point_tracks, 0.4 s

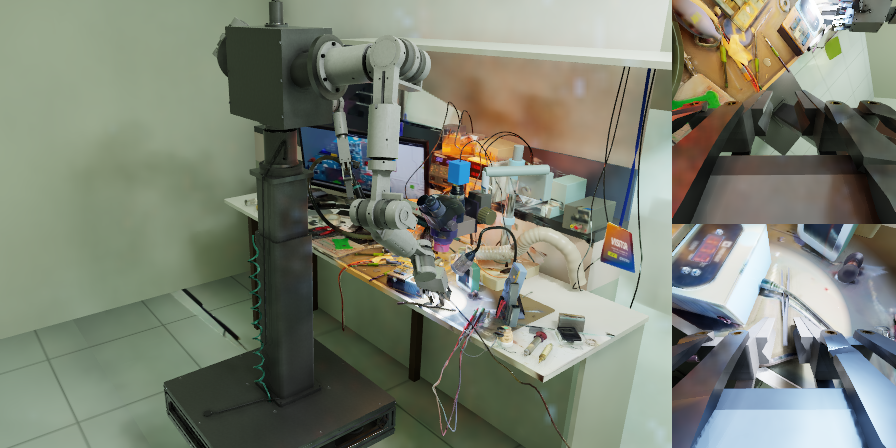R 330 245 1922, 27 52 81, 90 15 -40, 21. L 52 -108 2158, 13 98 -14, -7 -13 -99, 26. Base. Camera 907, 0 -94 -34
0: (432.4, 283.1, 1.825)
1: (431.5, 298.1, 1.930)
2: (443.8, 300.6, 1.913)
10: (345.7, 162.5, 2.175)
11: (349.8, 193.1, 2.136)
12: (350.4, 195.4, 2.181)
base: (0.000, 0.000, 0.000)

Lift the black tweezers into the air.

0: (432.7, 283.1, 1.825)
1: (432.6, 298.3, 1.929)
2: (443.3, 300.5, 1.914)
10: (345.7, 162.5, 2.175)
11: (349.8, 193.1, 2.136)
12: (350.3, 195.4, 2.181)
base: (0.000, 0.000, -0.001)
